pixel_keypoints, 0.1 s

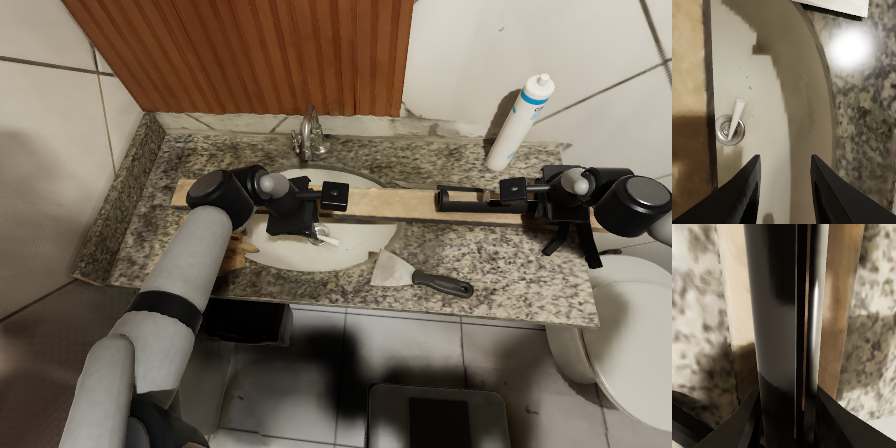R 407 -32 688, 8 26 96, 6 -97 25, 30. L -44 6 646, 41 44 80, -10 89 -44, 29. Base. Camera 671, -7 -45 -89

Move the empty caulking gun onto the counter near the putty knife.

R739442496704483502703468492 L442456500475525498478485502 B500500500
